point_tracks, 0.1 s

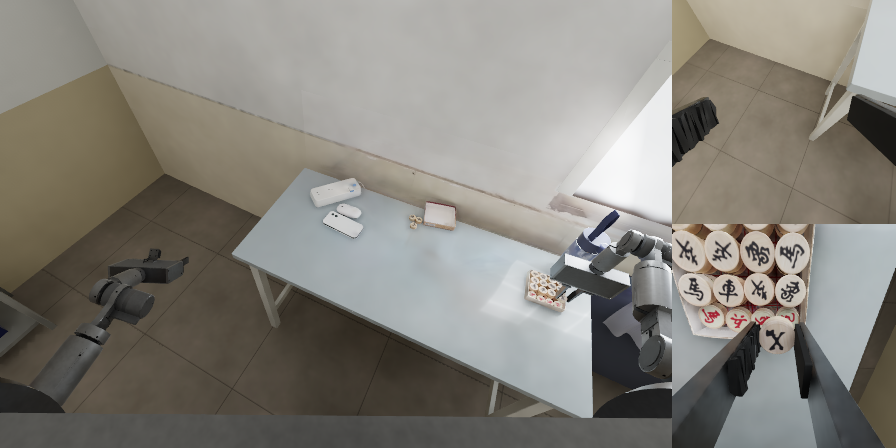R 740 234 1037, -1 64 77, 91 33 -26, 25. L -537 116 1034, 1 -13 99, 100 4 -1, 96. Base. Camera 1008, 1 -64 -77
0: (586.8, 277.2, 0.945)
1: (556.5, 293.5, 1.043)
2: (571.9, 298.9, 1.031)
10: (147.9, 270.3, 0.915)
11: (187.8, 260.7, 1.034)
12: (152.1, 259.2, 1.034)
base: (0.000, 0.000, 0.000)

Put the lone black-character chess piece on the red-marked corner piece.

0: (588.3, 277.7, 0.946)
1: (558.7, 294.1, 1.044)
2: (572.5, 299.0, 1.033)
10: (147.9, 270.3, 0.915)
11: (187.8, 260.7, 1.034)
12: (152.0, 259.2, 1.034)
base: (0.000, 0.000, 0.001)
